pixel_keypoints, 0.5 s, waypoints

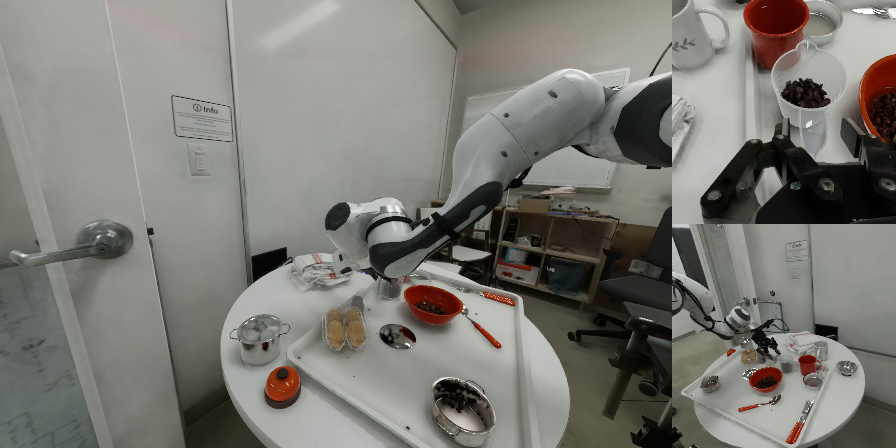R 151 176 735, 44 57 70, 76 18 -62, 51. Camera 436, 2 -97 -24

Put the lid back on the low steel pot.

R554543374541592346571601348
